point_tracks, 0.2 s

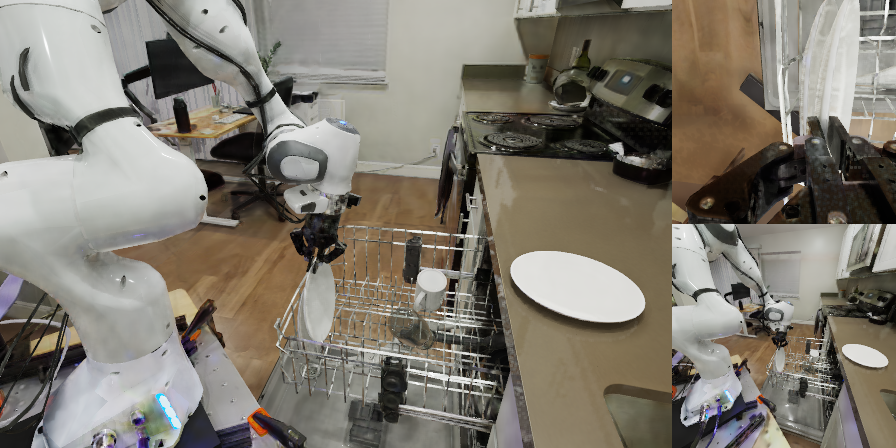R -55 100 897, -19 84 51, 94 31 -15, 6. Camera 422, -1 -89 -46
0: (321.5, 223.9, 0.836)
1: (307.4, 265.0, 0.899)
2: (317.9, 268.7, 0.895)

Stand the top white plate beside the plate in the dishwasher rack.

0: (326.4, 237.5, 0.853)
1: (313.6, 277.8, 0.915)
2: (321.5, 280.5, 0.912)
